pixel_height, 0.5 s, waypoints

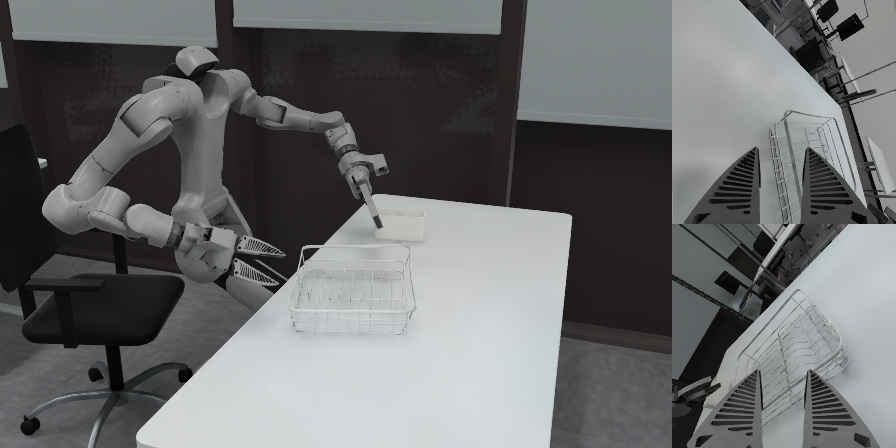R -144 664 1512, 86 44 27, -19 75 -64, 60. L 118 678 1903, 30 54 -78, -24 -75 -61, 60. Camera 813, 0 34 94, 100 0 0

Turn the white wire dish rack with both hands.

R275288099570547523486 L388234108481504533486
